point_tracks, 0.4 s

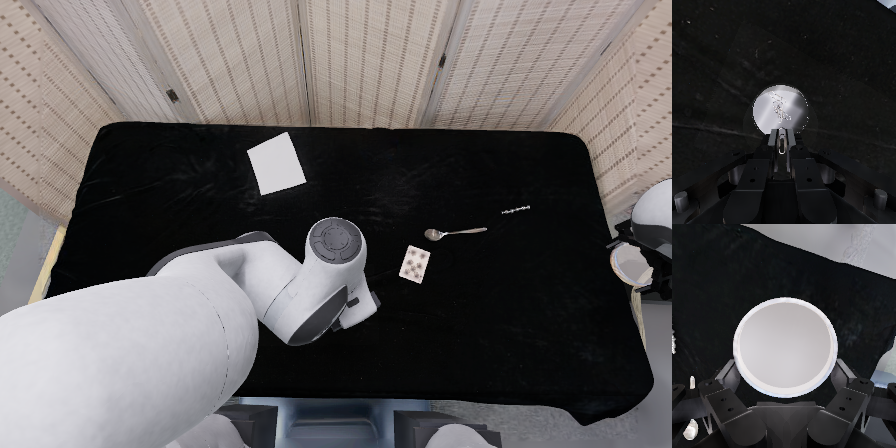R 547 80 677, 1 41 91, 28 87 -40, 81. L -1 154 765, 0 41 91, -88 43 -20, 7. Camera 861, -1 -41 -91
0: (682.9, 243.5, 0.568)
1: (611.9, 242.7, 0.697)
2: (644.2, 292.3, 0.657)
10: (335.6, 281.9, 0.655)
11: (329.7, 299.7, 0.762)
12: (341.0, 293.7, 0.768)

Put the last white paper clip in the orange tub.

0: (682.9, 243.5, 0.568)
1: (617.8, 251.8, 0.690)
2: (637.7, 282.3, 0.665)
10: (338.0, 288.8, 0.691)
11: (333.3, 304.2, 0.799)
12: (341.2, 299.9, 0.803)
